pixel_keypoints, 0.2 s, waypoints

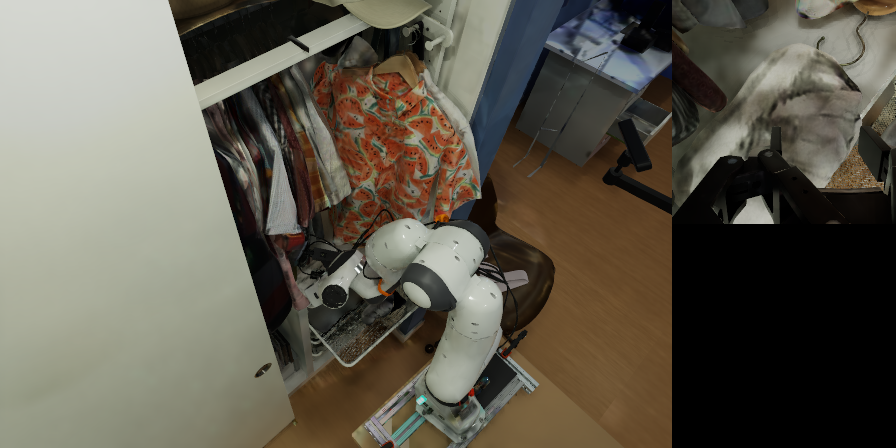R -19 175 1514, -4 -7 100, 98 21 6, 60. Camera 1409, 0 -58 -81

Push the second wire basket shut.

R505599483495582485514591484
